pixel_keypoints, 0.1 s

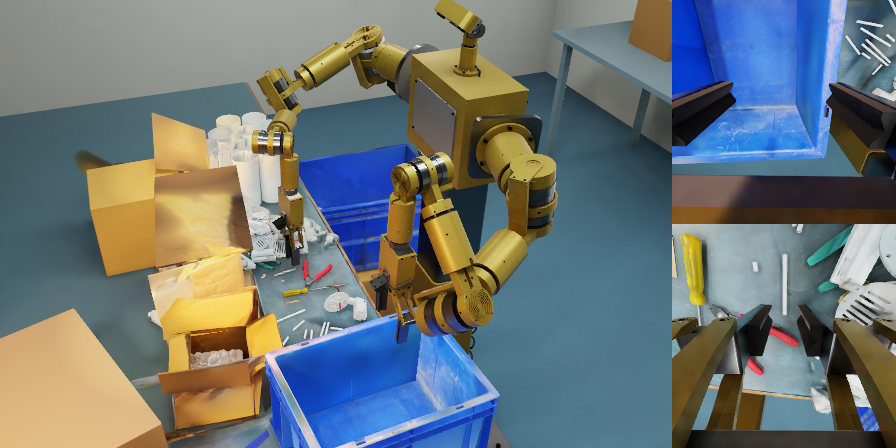R -127 97 2127, -1 83 56, -46 -50 73, 27. L 118 222 1568, -3 81 59, -36 -55 75, 91. Camera 1330, 0 -83 -56

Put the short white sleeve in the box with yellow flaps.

R456499500461557498453542501 L558590500544628500565679500
